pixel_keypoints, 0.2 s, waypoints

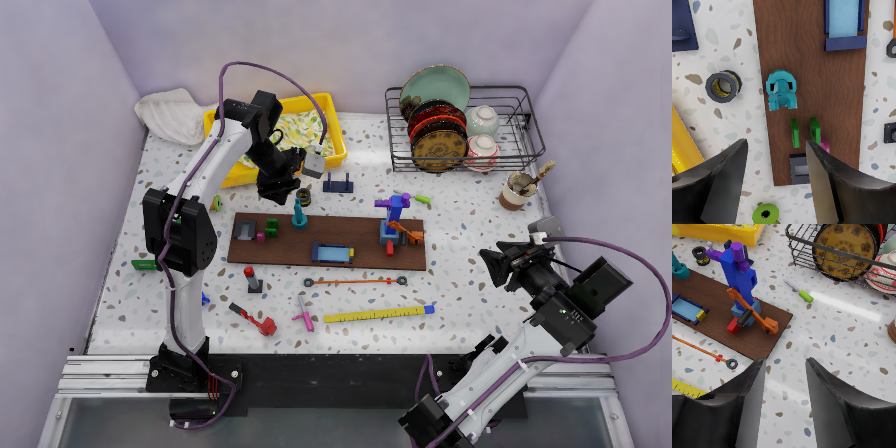R 299 45 801, -42 -66 62, 90 -38 21, 32. L -118 -76 980, 47 48 74, -11 86 -50, 48. Camera 966, 1 -49 -87

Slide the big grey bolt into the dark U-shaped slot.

R701608500644544499668527501 L418406498447472494454433498
